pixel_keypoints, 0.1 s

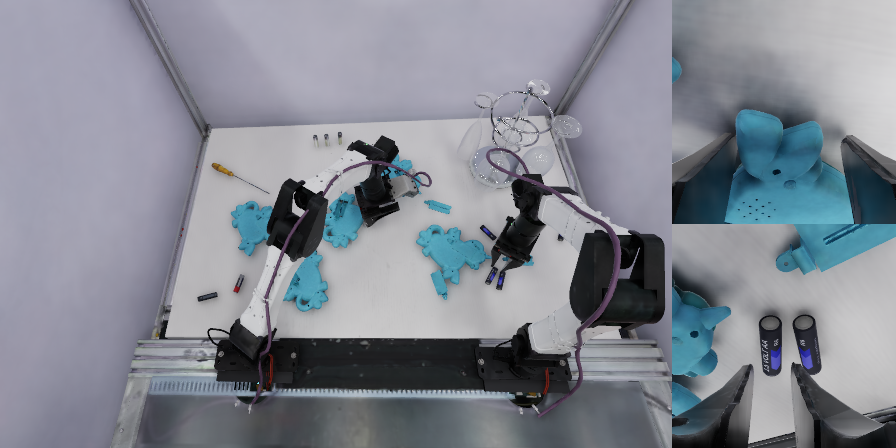R 410 98 933, 6 49 87, 82 48 -33, 22. L 92 -30 1061, 27 47 84, 20 83 -52, 61. Camera 934, -6 -49 -87

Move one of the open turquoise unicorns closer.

R680527500653551501672566499 L524447498538500498530461501
